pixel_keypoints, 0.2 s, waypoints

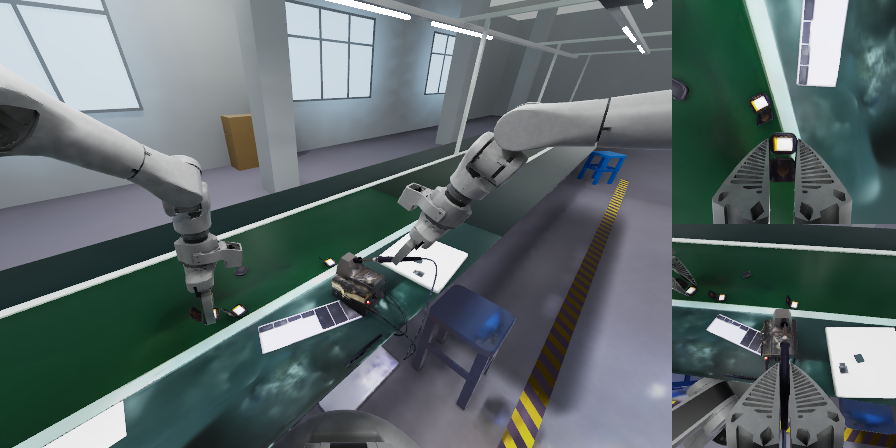R 171 96 677, -32 63 70, 67 -37 64, 14. L -345 242 676, -9 89 45, 44 44 -78, 46. Base. Camera 634, 0 -87 -50

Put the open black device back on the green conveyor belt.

R586512499560555503564549495 L364578509371640513370618503 B500500500
